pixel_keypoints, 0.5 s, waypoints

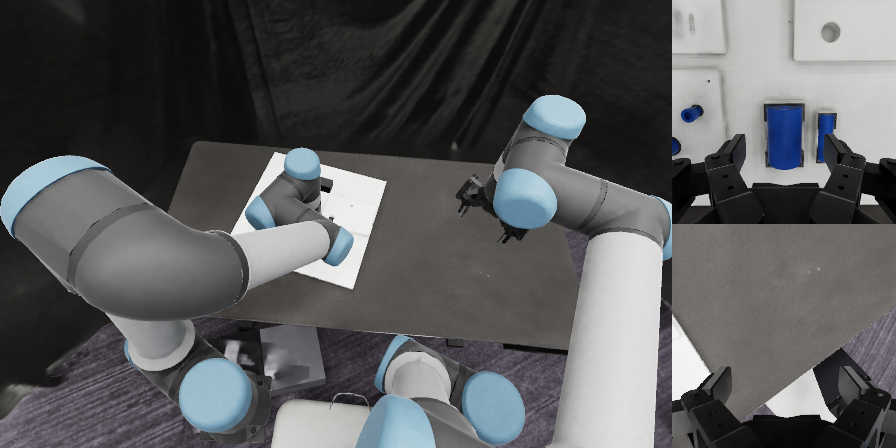R 301 3 778, -4 54 84, 72 60 -35, 85. L -77 22 1039, -2 52 85, 95 27 -14, 63. Camera 963, 3 -52 -85

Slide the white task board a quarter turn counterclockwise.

R669449500 L470473494490517493454501497
